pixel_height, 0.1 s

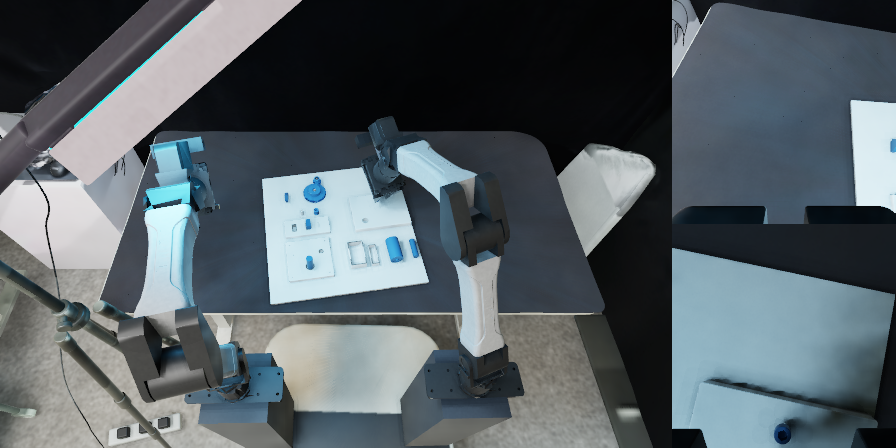R 117 861 647, -15 91 39, 94 0 35, 28. L -286 721 518, -16 70 69, 97 0 23, 0. Camera 917, 0 84 55, 100 0 0

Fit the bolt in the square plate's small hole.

R378197044500500500501 L204207197500500500500
